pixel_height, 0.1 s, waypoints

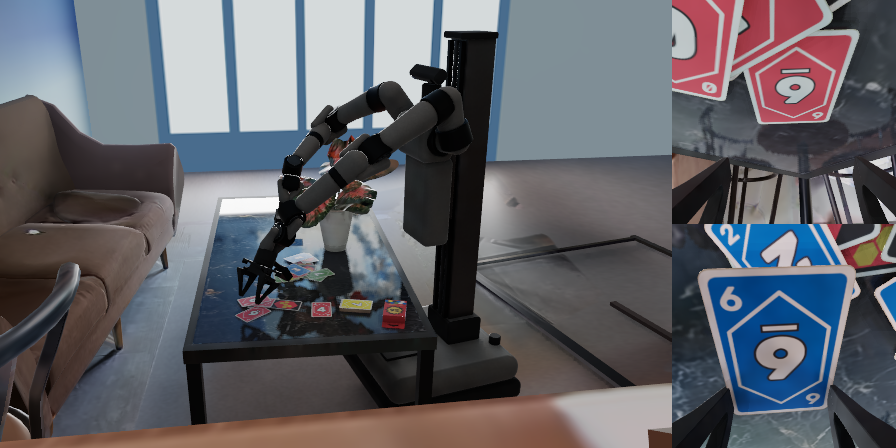R -179 751 1902, -19 98 -3, 9 -1 -100, 53. L -234 764 1520, -36 85 -39, 72 -1 -70, 68. Camera 820, 0 34 94, 100 0 0

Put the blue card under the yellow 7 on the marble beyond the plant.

R275239058497525500497 L250296056500500500501
